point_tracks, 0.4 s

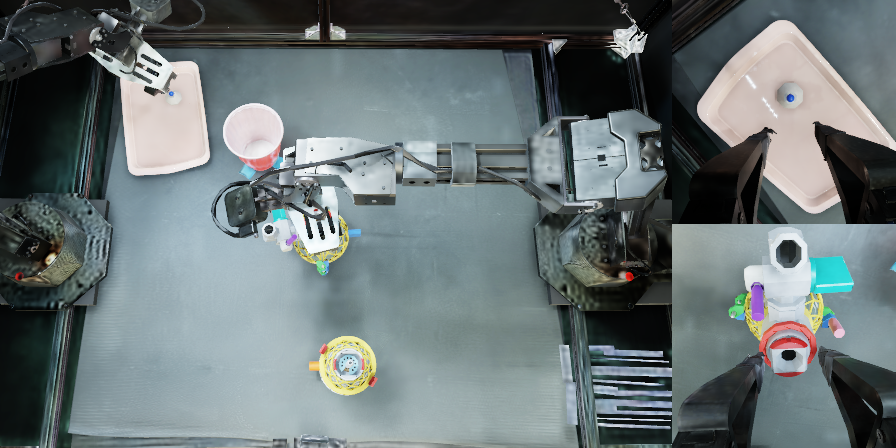R -27 -9 818, -1 27 96, -23 -94 26, 40. L -318 -248 947, 12 5 99, 87 48 -13, 29. Camera 934, 1 -27 -96
0: (316.2, 192.0, 0.702)
1: (322.5, 236.6, 0.810)
2: (313.7, 199.8, 0.825)
10: (119.0, 58.3, 0.828)
11: (166.2, 88.7, 0.944)
12: (142.9, 76.2, 0.950)

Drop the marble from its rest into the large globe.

0: (315.5, 185.1, 0.674)
1: (322.4, 232.4, 0.782)
2: (313.2, 194.2, 0.798)
10: (119.0, 58.4, 0.828)
11: (166.3, 88.7, 0.944)
12: (142.9, 76.2, 0.950)
